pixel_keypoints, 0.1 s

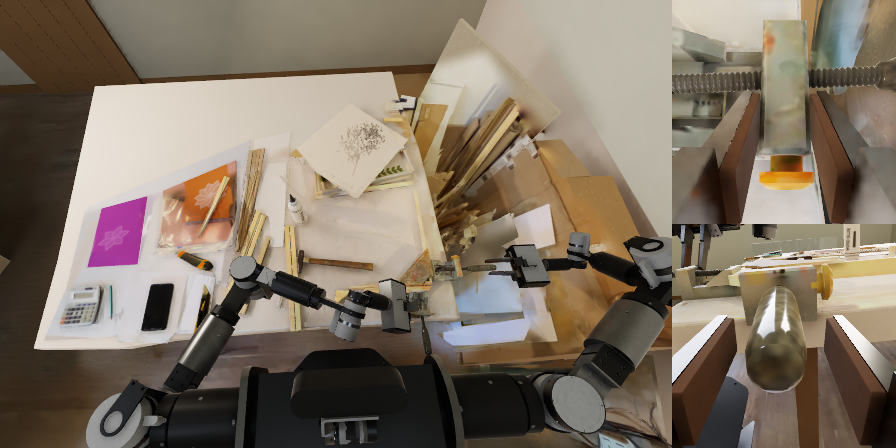R 532 148 1043, -100 4 1, -3 -85 53, 37. L 250 280 963, 66 34 67, 1 89 -46, 19. Camera 1038, -2 -46 -89

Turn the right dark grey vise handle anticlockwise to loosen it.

R689562501658574487650555514 L558623500579638503578625497
